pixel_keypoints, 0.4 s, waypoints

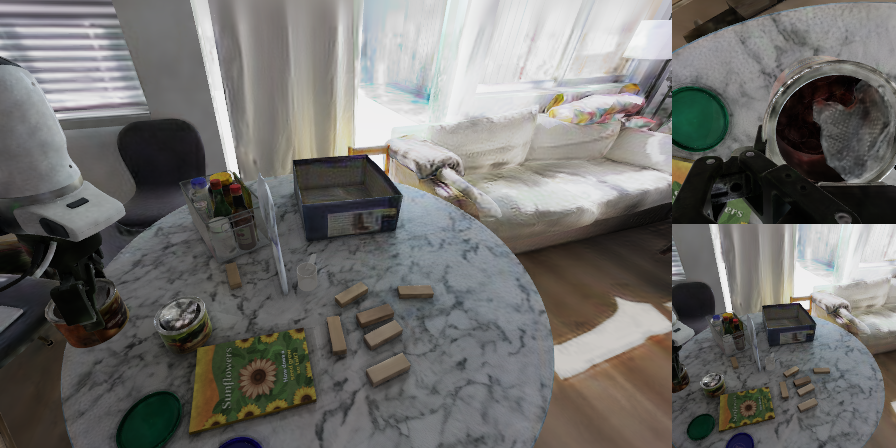R -368 130 455, -9 84 54, -47 -52 71, 82. Camera 504, 1 -82 -57

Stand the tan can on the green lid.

R267630312293754363305688328
